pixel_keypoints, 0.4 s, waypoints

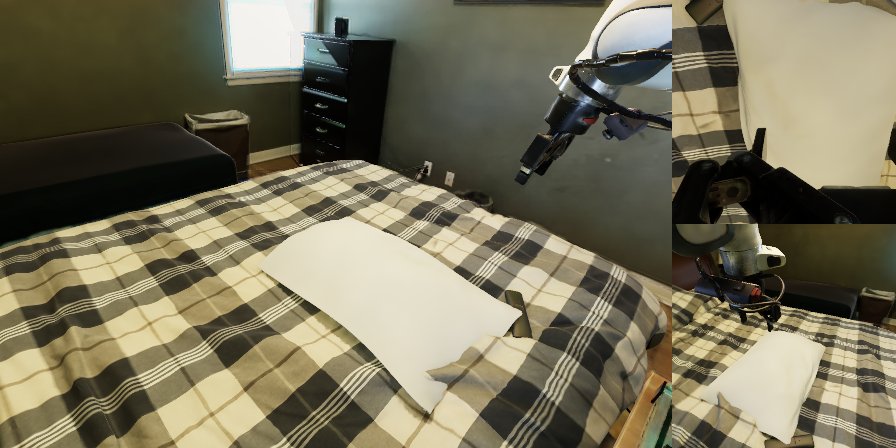R 394 -93 707, -21 75 63, -76 28 -59, 88. Camera 747, 6 -86 -51

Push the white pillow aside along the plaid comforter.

R718367550693440522676448567
